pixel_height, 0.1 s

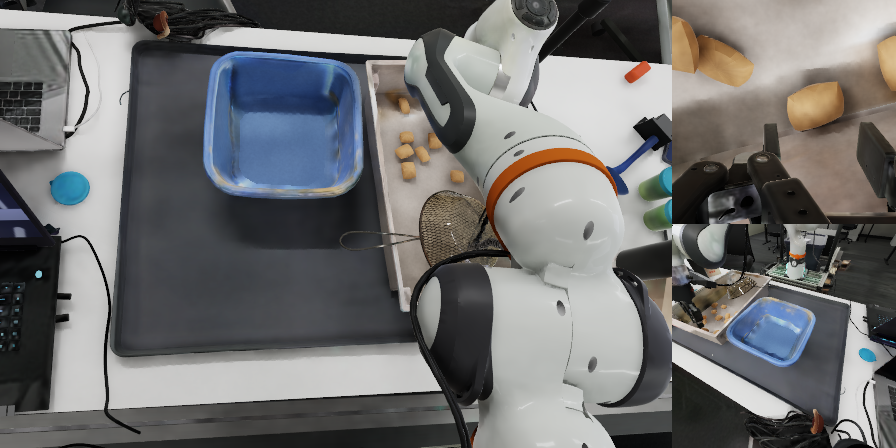R 341 790 488, 1 98 19, -98 -3 19, 45. Camera 855, 15 96 24, 99 -16 0

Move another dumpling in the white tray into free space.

R444097065497526508499
